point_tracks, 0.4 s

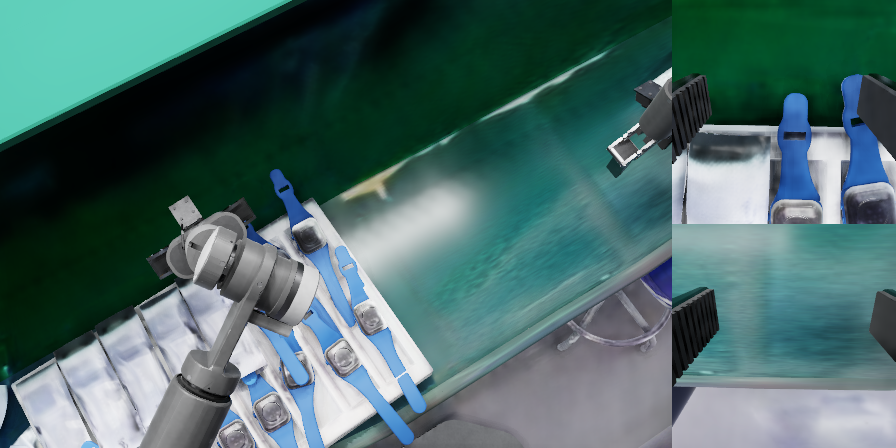R 419 -93 950, 2 36 93, 86 -48 16, 74. L -185 14 928, -23 -5 97, 82 -55 17, 74. Camera 954, 0 -31 -95
0: (674.3, 113.2, 0.838)
1: (609.6, 173.0, 0.942)
2: (662.9, 141.7, 0.958)
10: (204.1, 240.6, 0.811)
11: (229.5, 215.4, 0.936)
12: (170.3, 253.3, 0.920)

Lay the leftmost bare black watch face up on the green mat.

0: (673.0, 111.9, 0.838)
1: (608.1, 171.8, 0.942)
2: (661.4, 140.5, 0.957)
10: (209.9, 240.9, 0.818)
11: (234.6, 216.5, 0.943)
12: (175.4, 253.4, 0.926)
